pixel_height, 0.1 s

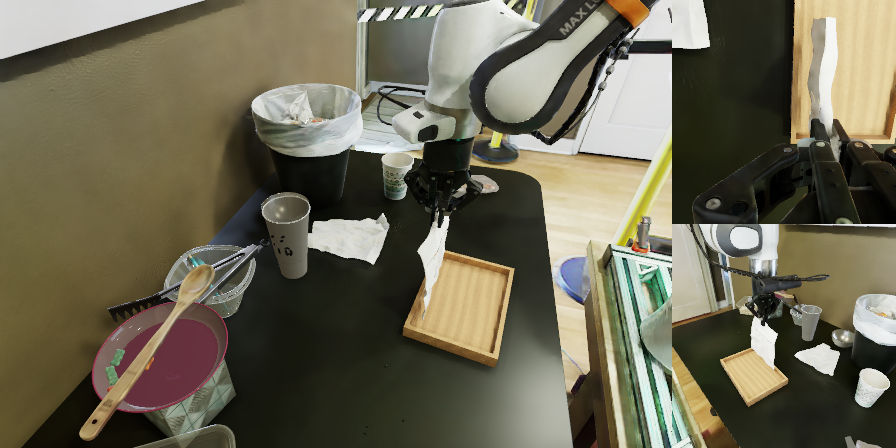R 171 431 583, 1 100 0, 90 -1 -45, 9. Camera 641, -1 60 80, 100 2 0

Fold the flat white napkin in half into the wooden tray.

R434211213501499500491
